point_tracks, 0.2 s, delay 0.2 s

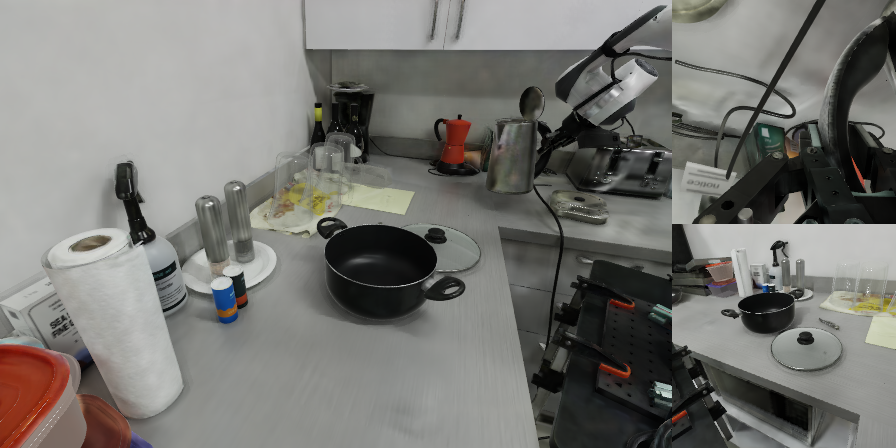R 707 -247 1105, -17 41 90, -97 9 -22, 27. Camera 492, 1 -88 -48
0: (573.4, 127.2, 0.998)
1: (550.1, 150.9, 1.111)
2: (538.7, 151.4, 1.100)

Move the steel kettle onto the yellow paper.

0: (551.1, 117.5, 1.006)
1: (525.3, 141.2, 1.117)
2: (520.5, 141.4, 1.111)
